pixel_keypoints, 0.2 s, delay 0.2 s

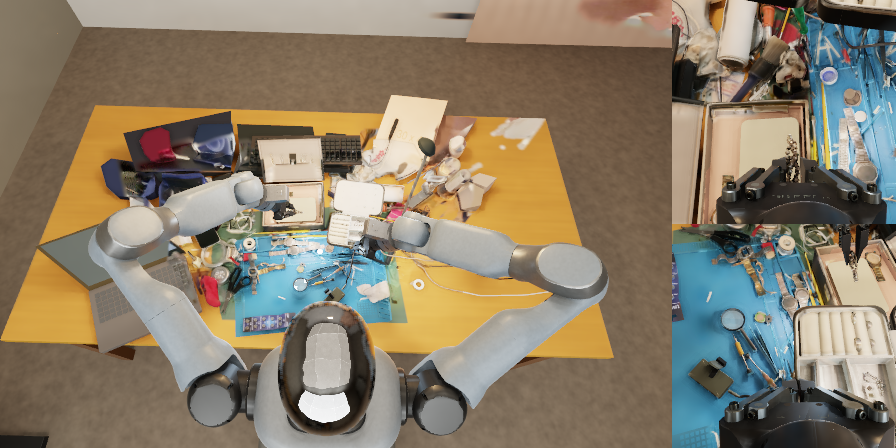R 57 73 1209, -43 18 88, 18 -94 28, 3. L -144 -41 1316, 34 17 93, 1 98 -18, 16. Camera 1313, 1 -45 -89

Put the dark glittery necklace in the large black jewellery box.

R538527500518539501519532499 L449443544465458542465449539
